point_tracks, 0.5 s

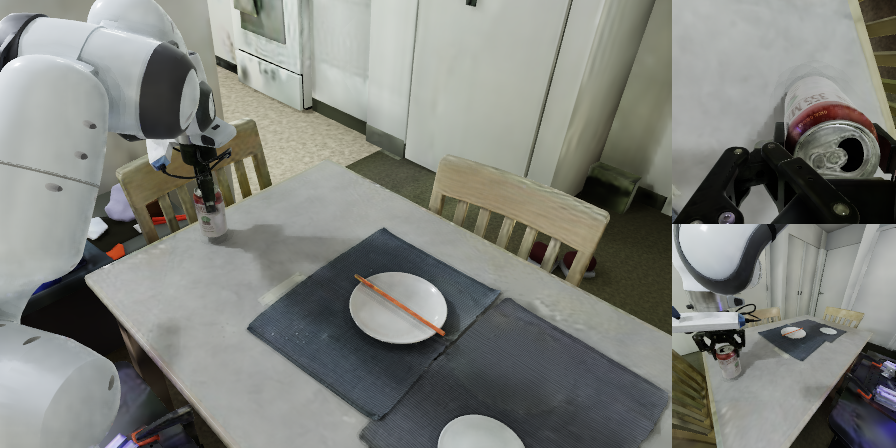R -296 -52 1197, 1 80 60, -33 -57 76, 64. Camera 783, 0 -80 -60
0: (199.8, 156.1, 1.125)
1: (211.1, 211.6, 1.165)
2: (206.0, 192.2, 1.229)

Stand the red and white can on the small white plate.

0: (196.0, 142.1, 1.101)
1: (207.1, 199.2, 1.141)
2: (202.1, 180.0, 1.205)
